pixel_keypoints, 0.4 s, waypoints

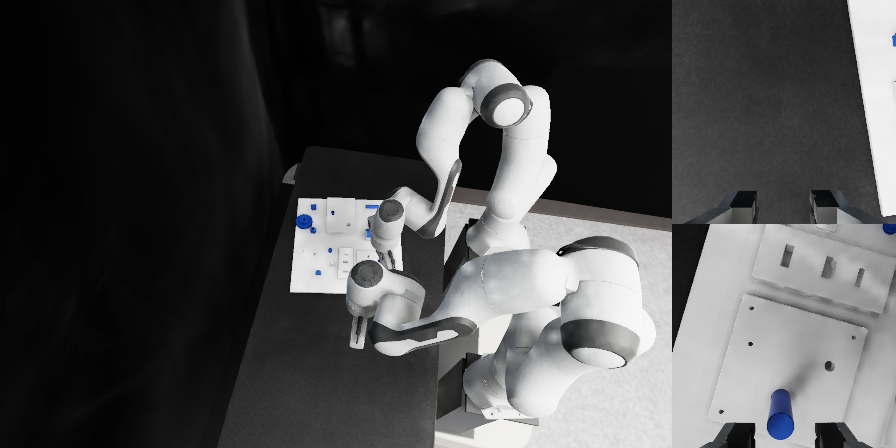R 150 108 1370, -1 52 86, -25 -83 50, 31. L 69 256 1132, 0 52 85, 18 -84 52, 27. Camera 1298, 0 -53 -85

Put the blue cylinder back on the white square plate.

R547531523546564523542548519 L527614500
